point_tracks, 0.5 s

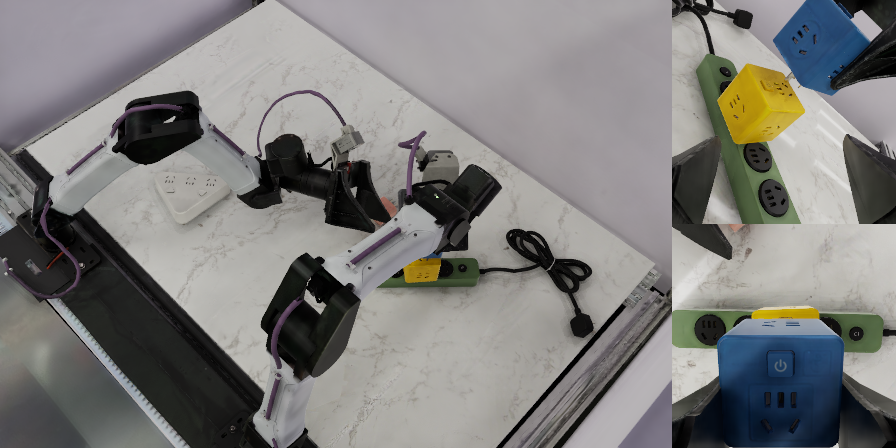R 153 23 1218, -6 -9 99, 100 -2 5, 60. L 74 -10 1293, 91 26 -33, -39 19 -90, 85. Camera 1175, 0 -56 -83
0: (439.6, 245.7, 1.099)
1: (402.3, 237.8, 1.216)
2: (448.7, 236.7, 1.220)
10: (317.5, 201.7, 1.332)
11: (366.8, 224.3, 1.245)
12: (386.3, 213.4, 1.340)

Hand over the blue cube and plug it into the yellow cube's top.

0: (438.2, 248.0, 1.107)
1: (413.2, 241.2, 1.225)
2: (435.1, 240.2, 1.227)
10: (317.5, 201.7, 1.332)
11: (366.7, 224.2, 1.245)
12: (386.3, 213.2, 1.340)
